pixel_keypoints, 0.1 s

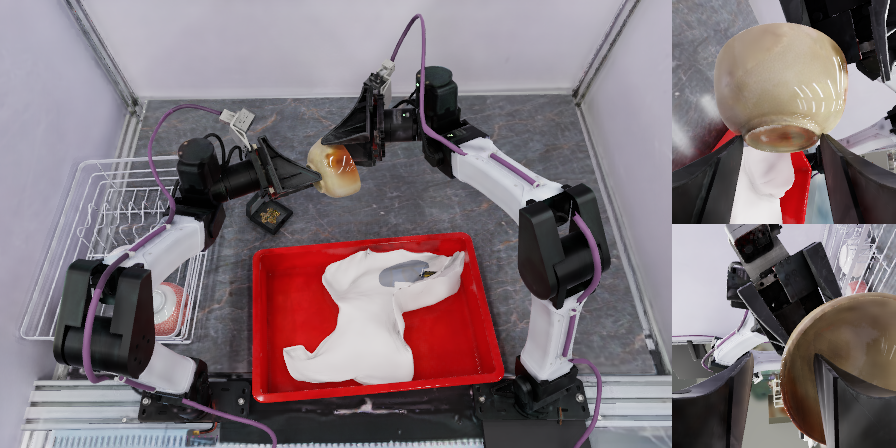R -7 -135 841, -99 2 13, 13 42 90, 50. L -48 -83 873, 90 -35 25, 24 -7 -97, 59. Camera 957, -3 -48 -87

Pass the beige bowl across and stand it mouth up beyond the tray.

R565381504493368507498401501 L409464500475428523471432478
